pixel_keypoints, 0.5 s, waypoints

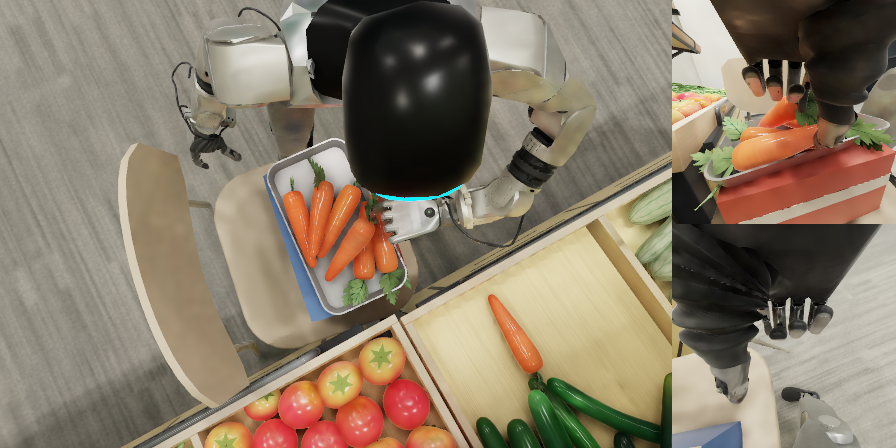R -230 -138 1037, 57 33 75, 82 -16 -56, 72, tips -17 -65 142, -16 -158 135, 5 -90 98, 16 -93 90, 31 -98 80. L 96 -12 897, -32 9 94, -92 18 -33, 45, tips -18 78 139, -18 137 134, -3 95 93, 11 100 86, 25 101 78. Camera 1159, 0 -11 -99

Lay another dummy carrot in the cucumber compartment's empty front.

R342359500 L579480535531496530565486531t500501500i500499500
